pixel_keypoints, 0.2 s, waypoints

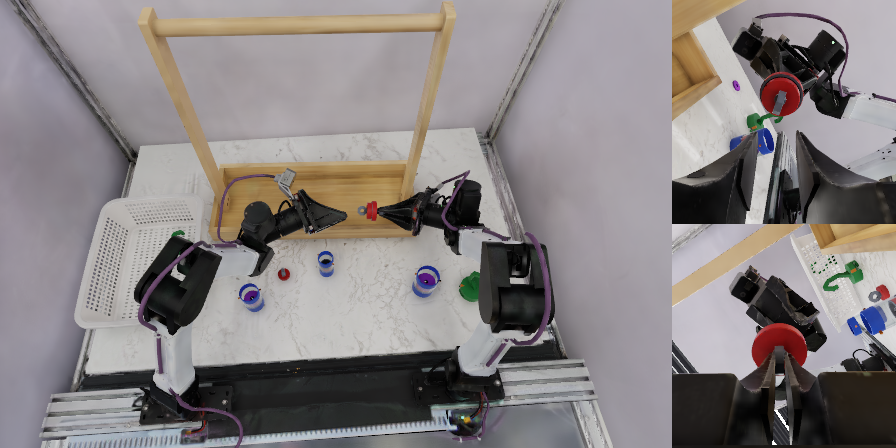R 118 -32 928, -90 -24 36, -3 86 51, 7. L 8 -22 920, 90 -41 14, 10 -12 -99, 30. Camera 965, -1 -50 -87

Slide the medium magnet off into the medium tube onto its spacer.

R598500503549478500548489496 L457515498503479497502484497
